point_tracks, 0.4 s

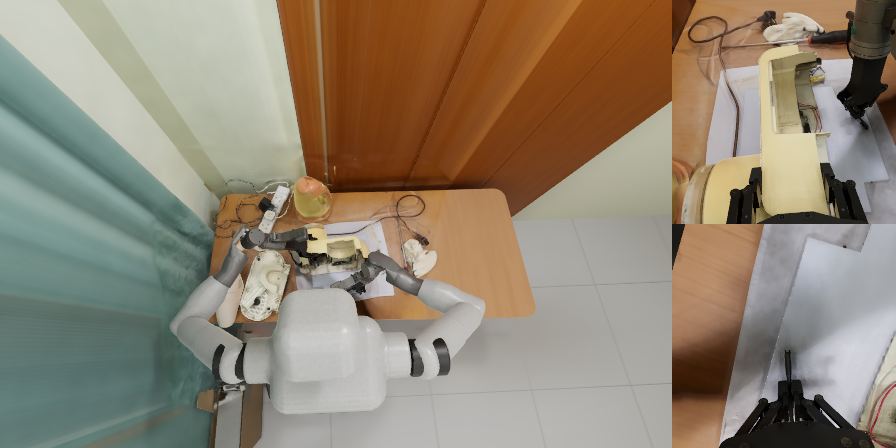R 76 268 1287, -23 46 86, -45 -83 32, 4. L -82 89 1191, 81 15 57, 10 92 -37, 55. Camera 1310, 0 -37 -93
0: (362.8, 278.8, 1.184)
1: (355.4, 290.0, 1.283)
2: (352.7, 284.9, 1.291)
10: (287.5, 243.5, 1.122)
11: (315.7, 256.1, 1.177)
12: (314.3, 237.8, 1.205)

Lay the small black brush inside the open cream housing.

0: (362.9, 278.2, 1.174)
1: (355.3, 289.2, 1.273)
2: (353.1, 284.9, 1.280)
10: (287.6, 243.5, 1.122)
11: (315.7, 254.9, 1.179)
12: (314.4, 238.9, 1.203)
